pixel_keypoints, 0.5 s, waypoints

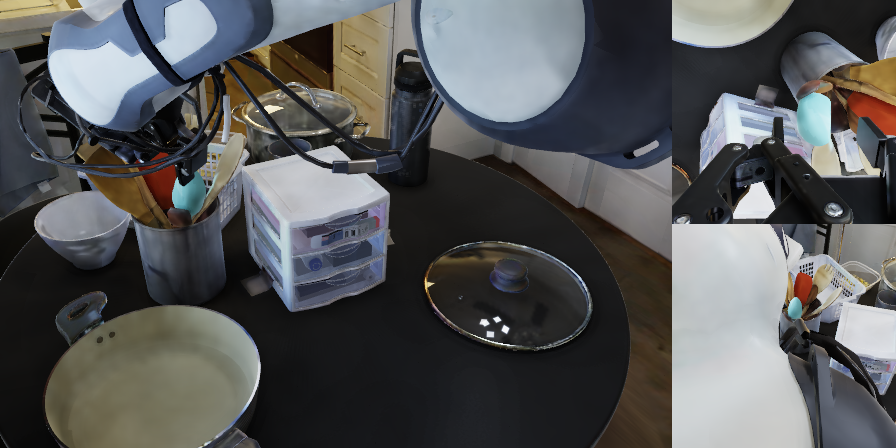R -211 -75 817, -5 57 82, -78 -53 32, 59. Camera 702, 0 -83 -56

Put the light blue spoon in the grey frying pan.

R329373598366483587325436588
